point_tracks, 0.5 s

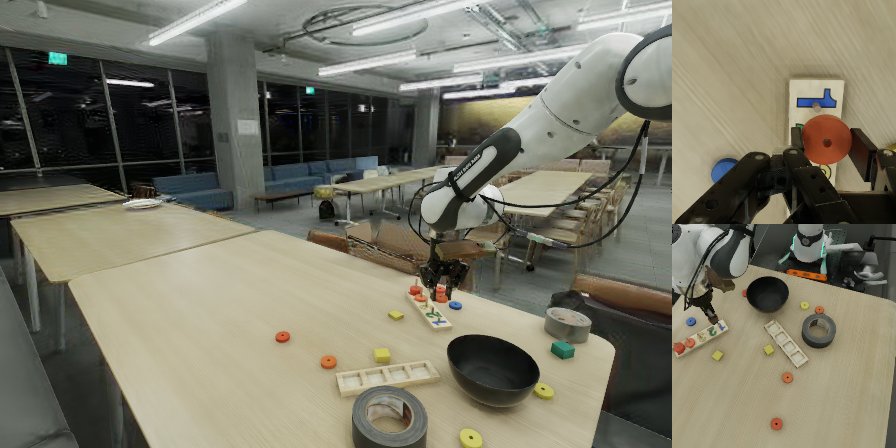R 282 194 879, 1 96 27, -99 5 -13, 36. Camera 508, -1 -96 -26
0: (444.0, 254.1, 0.847)
1: (450.3, 295.1, 0.882)
2: (430.7, 296.8, 0.875)

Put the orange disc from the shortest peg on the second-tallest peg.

0: (426.1, 239.3, 0.954)
1: (429.9, 276.6, 0.989)
2: (417.4, 277.5, 0.983)
